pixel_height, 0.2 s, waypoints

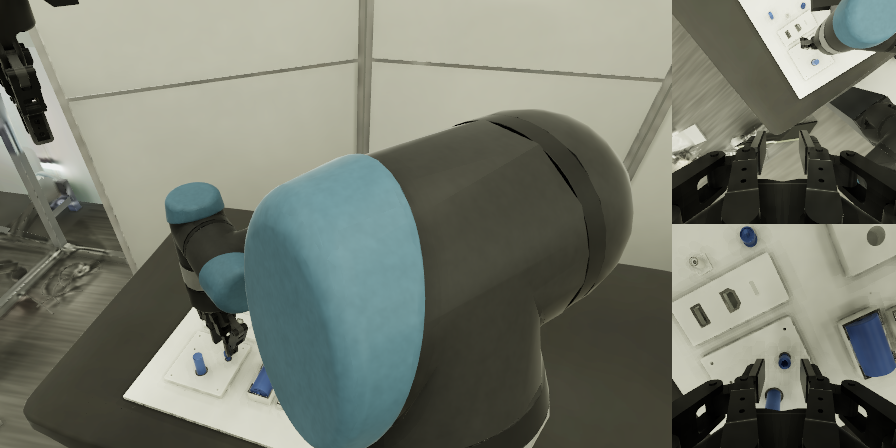R -193 636 521, 0 100 1, 71 1 -70, 32. L -365 236 523, -1 100 -1, 63 0 -78, 30. Camera 700, 0 60 80, 100 0 0

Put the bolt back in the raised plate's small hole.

R225343060499500500501 L035123465500500500501
